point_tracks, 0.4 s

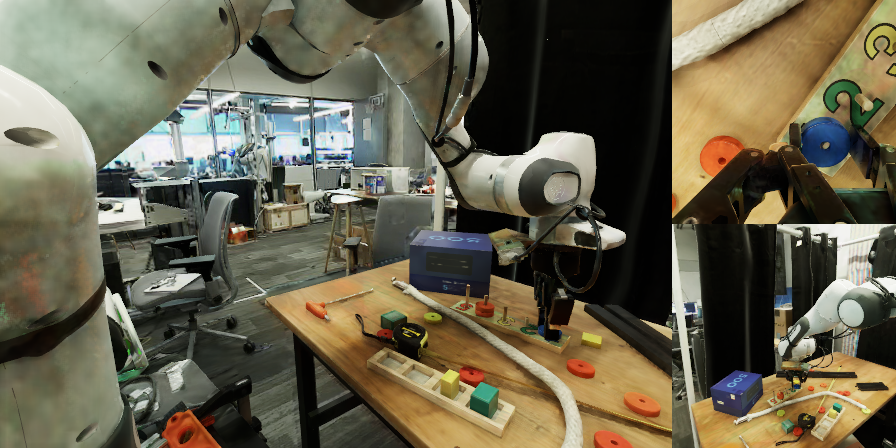R 388 191 609, 3 98 21, 29 -21 93, 36. Camera 355, -3 -98 -21
0: (554.5, 266.1, 0.584)
1: (552.0, 336.1, 0.583)
2: (543.0, 320.9, 0.635)

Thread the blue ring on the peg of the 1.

0: (554.5, 268.1, 0.584)
1: (553.6, 340.6, 0.576)
2: (541.7, 320.6, 0.643)
